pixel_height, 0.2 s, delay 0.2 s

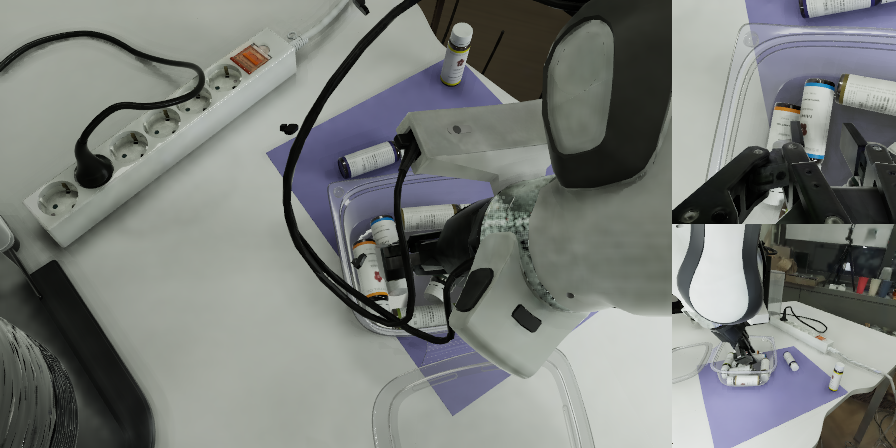R 66 526 239, -41 85 35, 90 30 33, 34. Camera 555, 0 89 46, 100 0 0

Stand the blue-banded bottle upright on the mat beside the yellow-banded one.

R409257020506495488499
